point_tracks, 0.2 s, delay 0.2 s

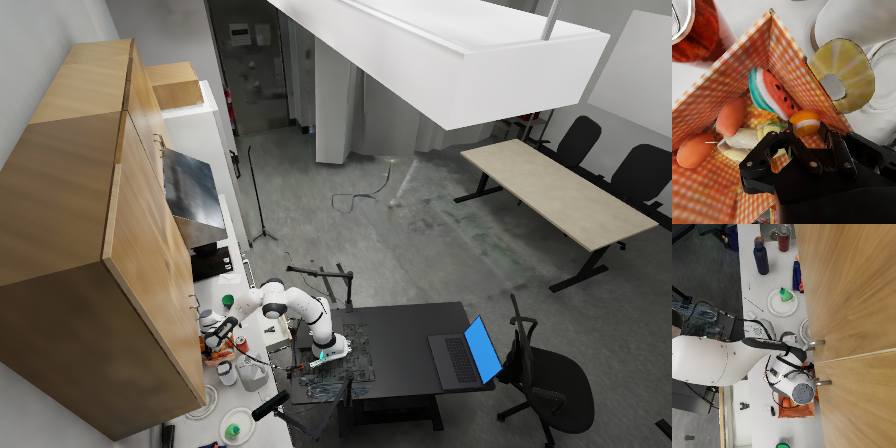R -734 786 2022, -5 87 49, -39 44 -81, 47. Camera 2001, 0 -74 -67
0: (210.4, 341.6, 1.963)
1: (216.9, 351.5, 2.049)
2: (209.1, 359.9, 1.995)

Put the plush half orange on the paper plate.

0: (211.9, 335.9, 1.940)
1: (214.5, 348.6, 2.009)
2: (211.3, 351.9, 1.987)
